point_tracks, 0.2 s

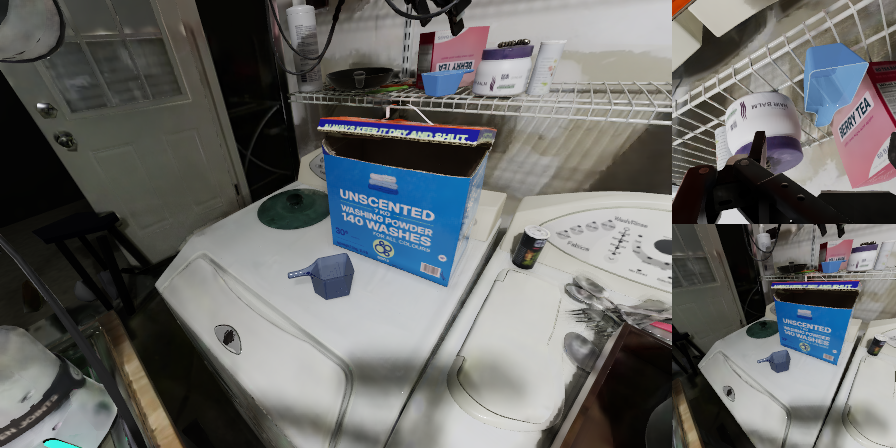R 203 -373 510, 56 39 73, -40 -65 64, 88. Camera 436, -7 -82 -57
0: (422.0, -41.8, 0.422)
1: (462.0, 34.0, 0.475)
2: (424.8, 23.7, 0.545)

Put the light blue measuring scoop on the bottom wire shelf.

done
